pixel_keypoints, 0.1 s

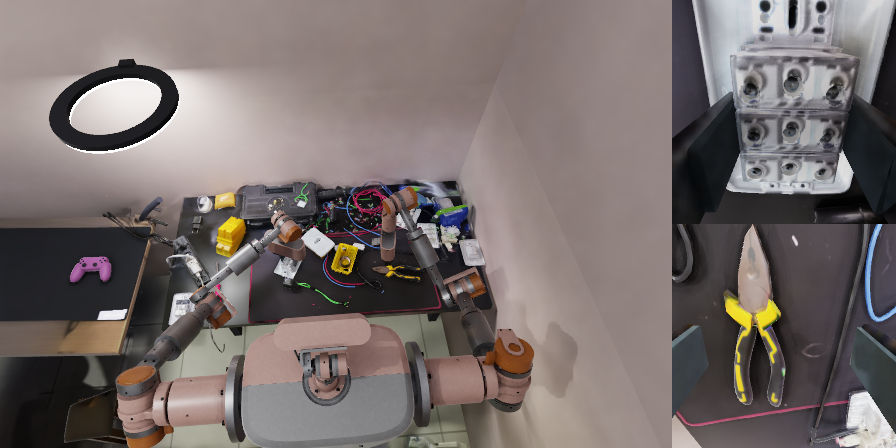R 190 107 1419, 10 55 83, 12 -83 54, 71. L -178 141 1496, 2 55 84, 94 29 -20, 43. Camera 1353, -1 -55 -84

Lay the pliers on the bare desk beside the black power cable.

R567527492566572489568535494 L450529495459555497448549495
